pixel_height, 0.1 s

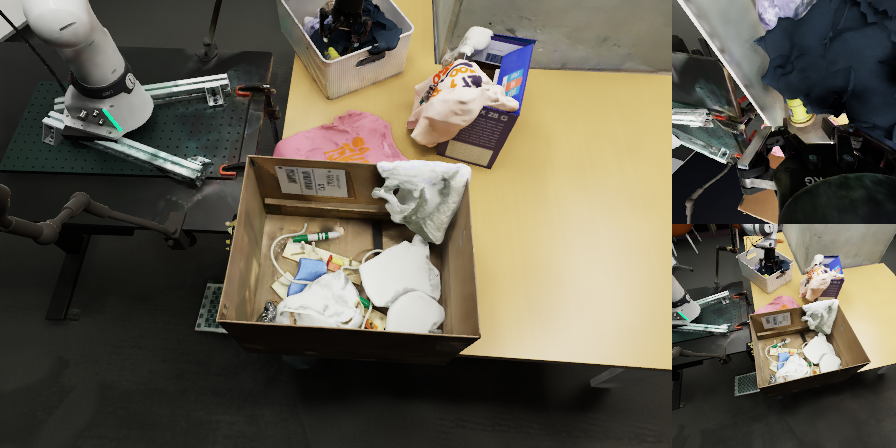R 6 892 1006, -21 92 -33, 97 23 4, 63. Camera 1046, 0 89 46, 100 0 0

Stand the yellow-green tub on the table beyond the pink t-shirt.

R339051151500500500499
